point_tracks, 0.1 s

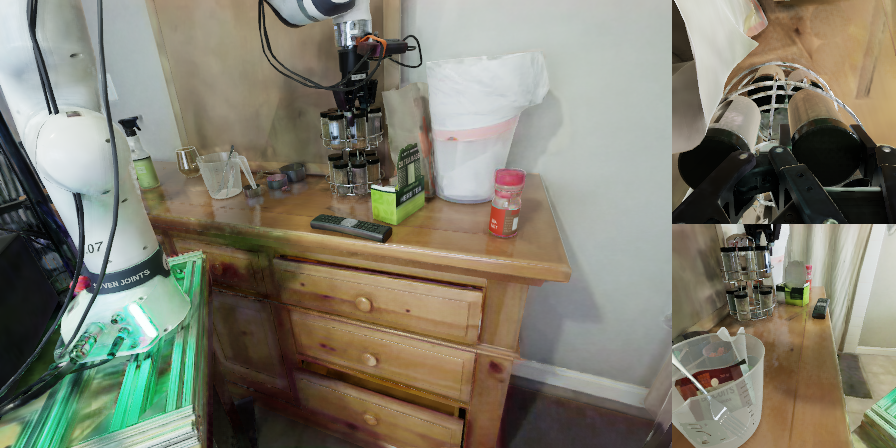R 56 -268 844, 8 88 46, -73 37 -58, 45. Camera 360, -10 -89 -45
0: (355.3, 69.1, 0.788)
1: (366.1, 118.0, 0.863)
2: (348.7, 122.6, 0.825)

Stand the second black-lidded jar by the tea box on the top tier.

0: (355.1, 70.1, 0.788)
1: (360.5, 120.3, 0.851)
2: (353.8, 122.0, 0.837)
